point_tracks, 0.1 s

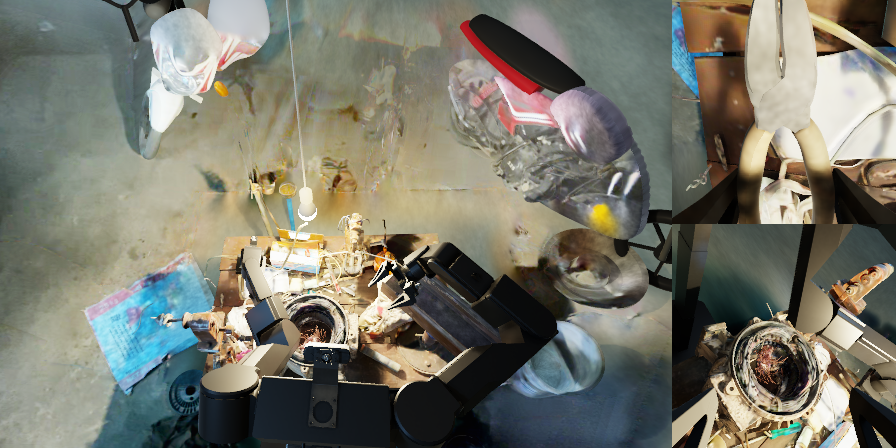R 127 202 1088, -78 61 16, -63 -77 -12, 82. L -325 182 1459, -24 45 86, 97 12 20, 54. Camera 1446, 1 -54 -84
0: (415.5, 270.2, 1.069)
1: (392.3, 308.9, 1.094)
2: (369.9, 281.8, 1.082)
10: (251.6, 260.5, 1.356)
11: (259.9, 273.0, 1.467)
12: (240.1, 271.1, 1.452)

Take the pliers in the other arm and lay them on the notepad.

0: (415.5, 270.2, 1.069)
1: (392.4, 309.0, 1.094)
2: (369.8, 281.6, 1.082)
10: (249.5, 260.3, 1.366)
11: (258.7, 272.9, 1.475)
12: (241.7, 272.4, 1.464)
